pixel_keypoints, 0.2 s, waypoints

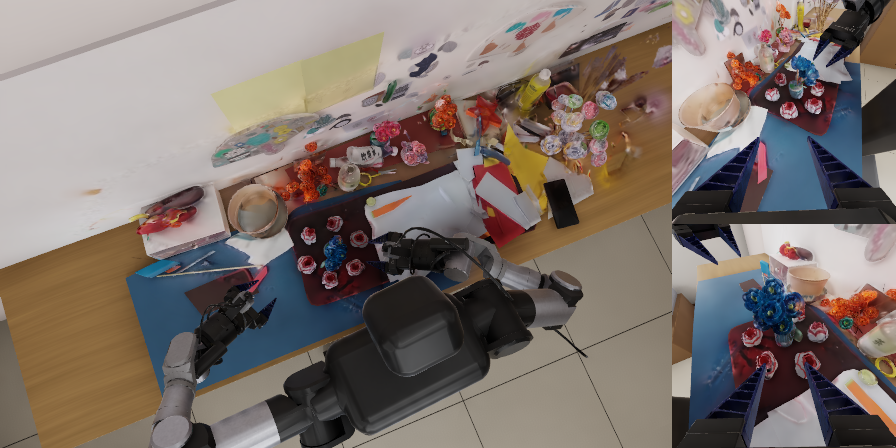R 102 85 1396, -85 0 52, 10 -98 18, 57. L -202 191 1322, 58 -50 64, 72 69 -11, 71. Camera 1488, 0 -17 -99

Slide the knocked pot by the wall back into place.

R574544495535564495538521496 L400639500442619500418581501
